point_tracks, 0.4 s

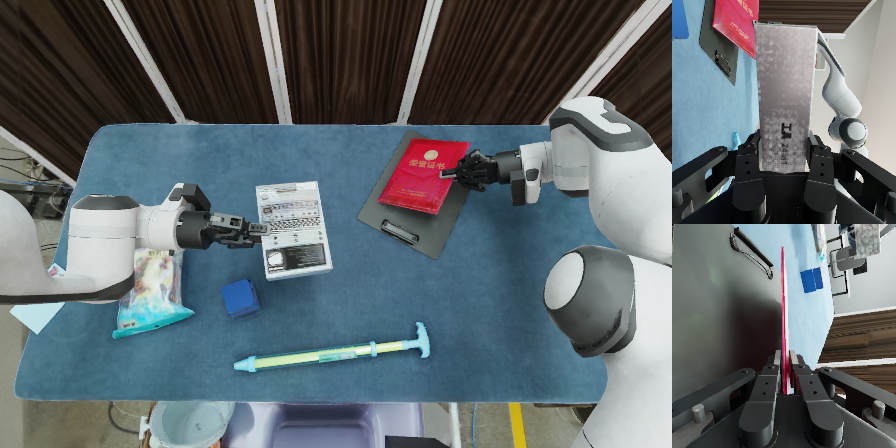R 272 -116 872, -91 9 41, -39 -56 -73, 7. L -141 20 702, 100 6 -1, 1 -38 -92, 39. Camera 831, 1 -38 -92
0: (503.4, 168.1, 0.822)
1: (449.7, 179.5, 0.881)
2: (447.9, 172.3, 0.862)
10: (201.9, 230.6, 0.703)
11: (260.6, 228.9, 0.675)
12: (265.9, 239.7, 0.729)

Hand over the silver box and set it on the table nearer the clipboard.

0: (505.0, 169.0, 0.831)
1: (459.8, 193.0, 0.919)
2: (449.0, 176.2, 0.883)
10: (201.9, 230.6, 0.703)
11: (262.4, 232.6, 0.693)
12: (264.2, 236.3, 0.711)
